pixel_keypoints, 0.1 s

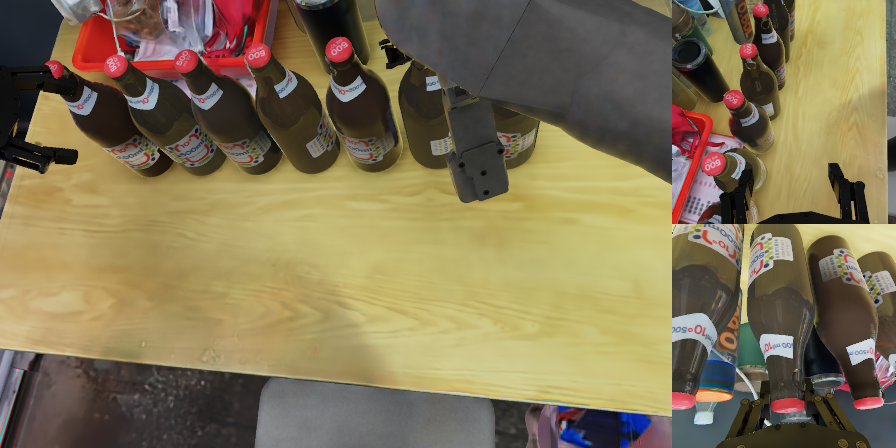R 87 -178 564, 4 -22 97, -94 33 12, 28. L -268 -102 565, 85 5 52, 16 92 -35, 72. Camera 704, -23 -32 -92

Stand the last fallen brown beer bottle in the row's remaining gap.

R603213500596227503577239497 L111316500232411498233286501
